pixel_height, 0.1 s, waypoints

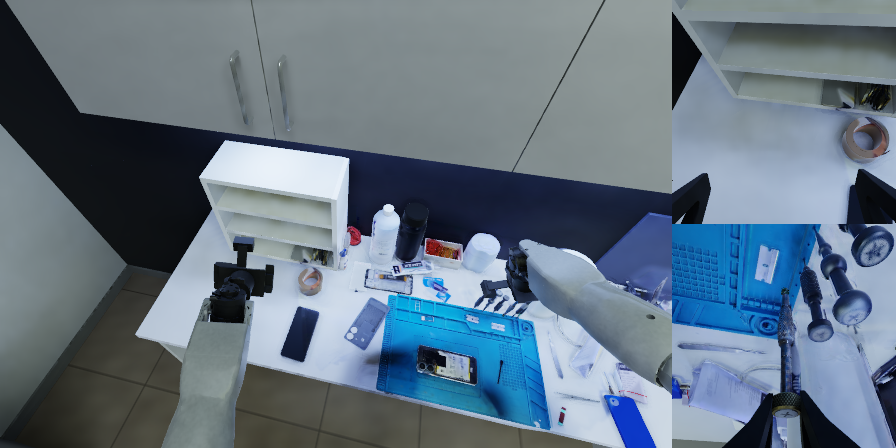R 516 844 428, 34 94 0, -1 0 100, 16. L -222 717 446, -7 60 79, 99 13 -1, 89. Base. Camera 1002, 0 77 64, 100 0 0

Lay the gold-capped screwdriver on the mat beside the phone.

R523308177500502500485 L249268285 B500500500
